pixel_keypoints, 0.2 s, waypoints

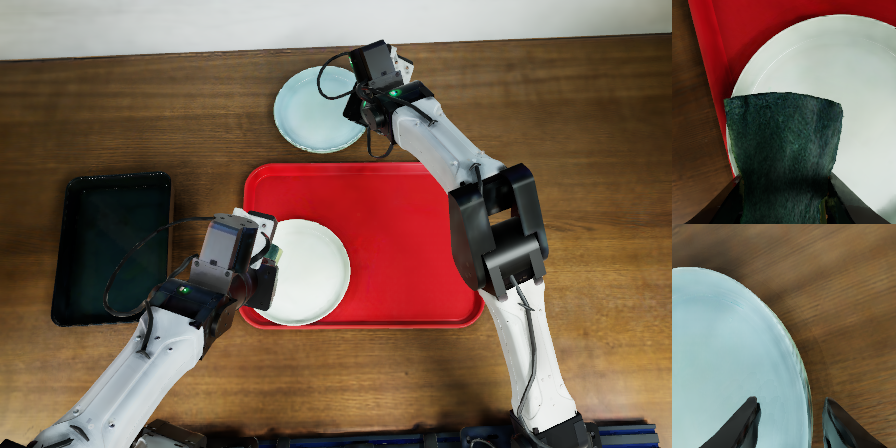R 60 -208 1009, -8 -20 98, 92 37 15, 30. L -122 69 854, 15 -12 98, 97 22 -12, 36. Camera 916, -2 -37 -93

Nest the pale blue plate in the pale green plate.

R544308463518297465546317468 L395593500427569502415564497
